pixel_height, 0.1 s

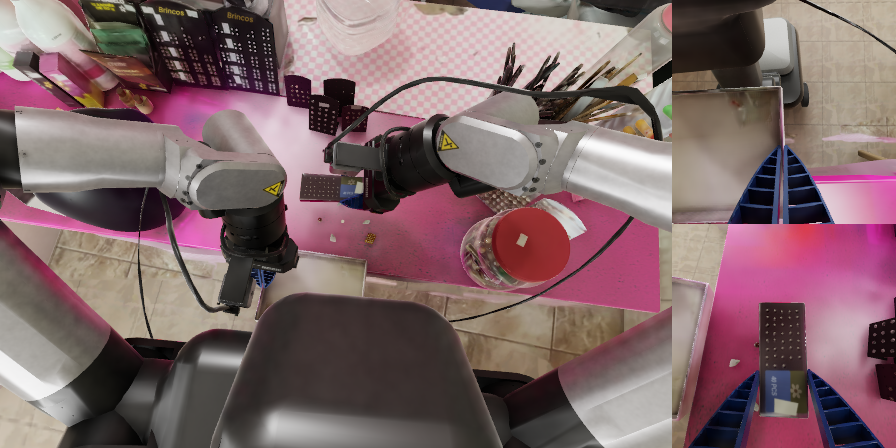R 22 622 201, -55 83 4, 4 -2 100, 47. L -129 650 37, -8 87 -48, -99 -1 15, 3. Camera 718, 0 98 21, 100 0 0

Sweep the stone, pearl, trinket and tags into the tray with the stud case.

R350185086499502499489 L264288066498500500497
